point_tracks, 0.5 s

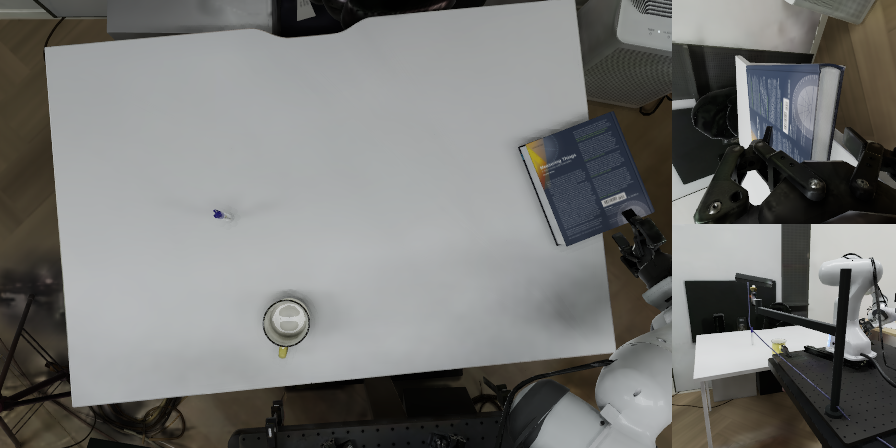R 609 -5 1199, -31 -76 57, 19 54 82, 84. Camera 1237, 1 -4 -100
0: (656.0, 266.6, 1.130)
1: (625.7, 208.0, 1.156)
2: (614.7, 234.6, 1.241)

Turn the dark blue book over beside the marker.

0: (643.0, 249.4, 1.158)
1: (613.8, 192.7, 1.184)
2: (604.0, 219.6, 1.270)
